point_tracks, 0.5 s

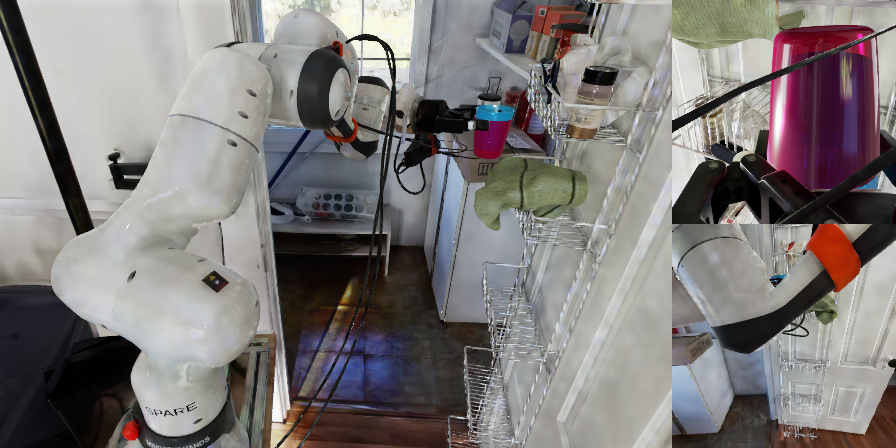R 331 -217 870, 80 21 -57, 60 -42 68, 77. Camera 669, 1 -84 -54
0: (440.6, 116.7, 0.938)
1: (486.4, 126.3, 0.837)
2: (502.1, 114.4, 0.903)

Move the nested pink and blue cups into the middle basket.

0: (452.4, 115.9, 0.936)
1: (502.5, 124.3, 0.849)
2: (511.6, 117.4, 0.887)
